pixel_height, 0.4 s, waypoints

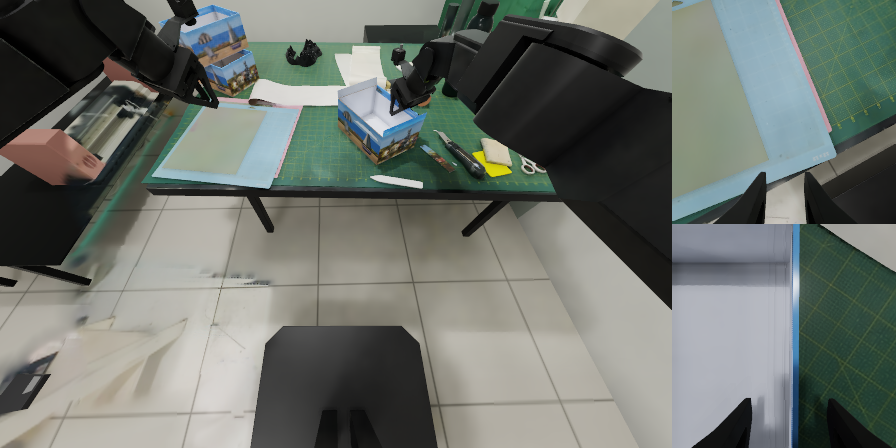R 184 367 610, -22 91 34, 85 0 53, 43. L -245 231 413, 23 87 44, 88 0 -47, 22. Base. Camera 440, 0 86 51, 100 0 0

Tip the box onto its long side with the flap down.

R398112066499500500501 L208103205498500501500 B500500500
